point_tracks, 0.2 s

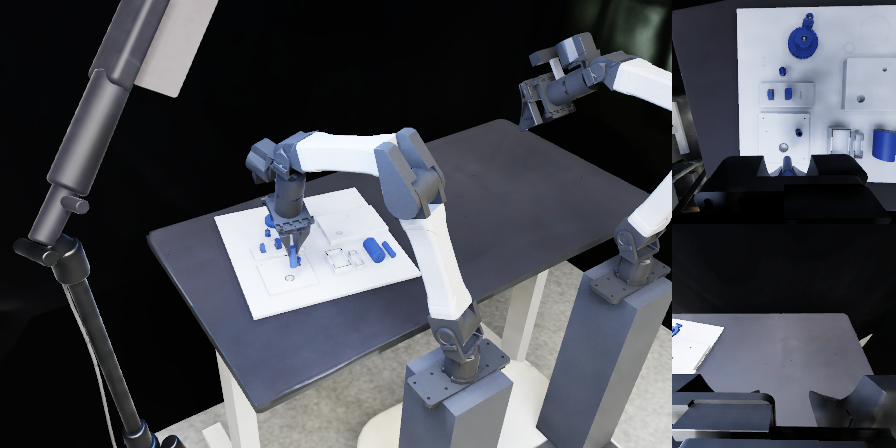R 472 -238 1446, -41 15 90, 84 -32 44, 74. L -92 56 1279, -12 62 77, 92 -22 33, 13. Camera 886, 0 -81 -58
0: (573.0, 108.0, 1.338)
1: (520.5, 128.9, 1.425)
2: (548.2, 119.2, 1.466)
10: (296.4, 214.3, 1.186)
11: (299.6, 248.7, 1.284)
12: (284.7, 252.4, 1.273)

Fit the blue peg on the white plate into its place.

0: (573.0, 107.9, 1.338)
1: (520.5, 129.0, 1.425)
2: (548.2, 119.2, 1.466)
10: (293.8, 222.4, 1.192)
11: (295.2, 256.7, 1.288)
12: (286.2, 258.9, 1.282)
